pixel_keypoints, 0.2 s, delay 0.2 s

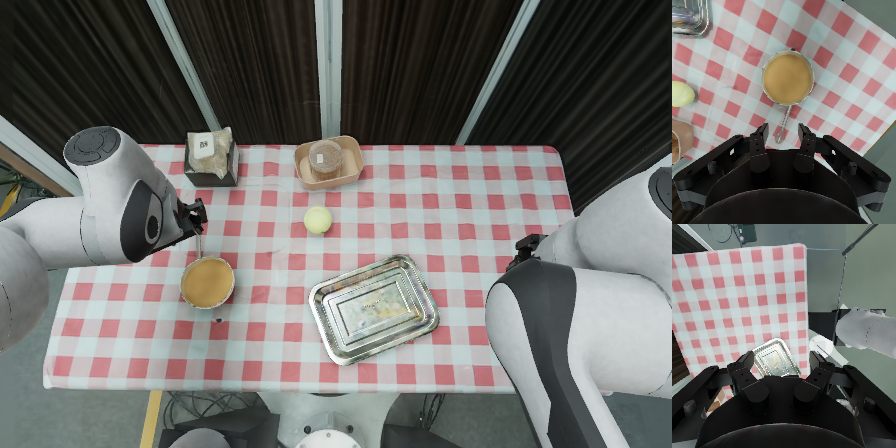R 269 113 597, 0 40 92, -11 91 -40, 85. L -309 20 810, 0 37 93, -90 41 -16, 48. Camera 897, -1 -38 -93

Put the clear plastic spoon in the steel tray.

L333481582337520574371508568
